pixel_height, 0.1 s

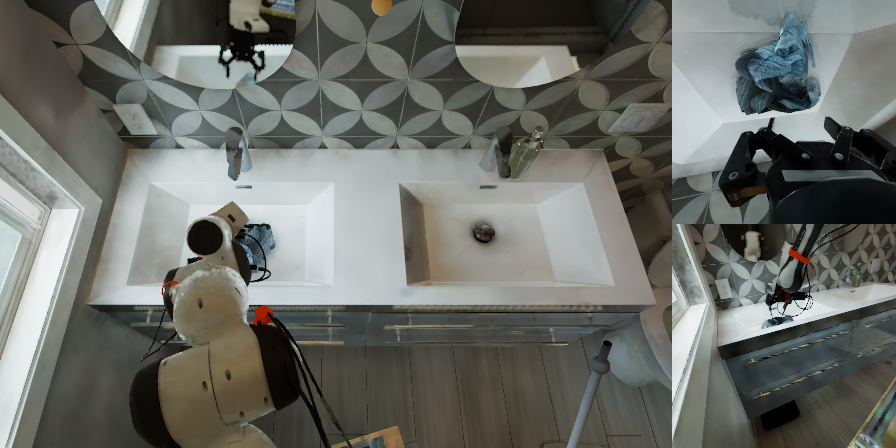R -320 1069 528, -15 87 47, -99 -16 -3, 83. Camera 1098, 0 89 46, 100 0 0

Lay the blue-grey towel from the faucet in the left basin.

R219237091499499500500
